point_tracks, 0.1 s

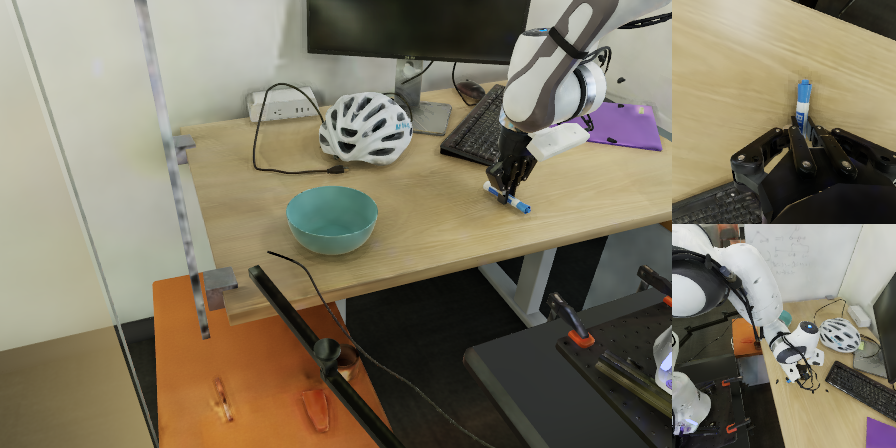R 359 -58 1179, 1 81 59, -83 34 -45, 17. Camera 661, 0 -81 -59
0: (516.8, 145.6, 1.108)
1: (512.5, 193.5, 1.187)
2: (500.3, 199.1, 1.171)

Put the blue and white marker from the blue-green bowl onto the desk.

0: (516.1, 145.0, 1.110)
1: (508.9, 194.2, 1.185)
2: (502.5, 197.2, 1.176)
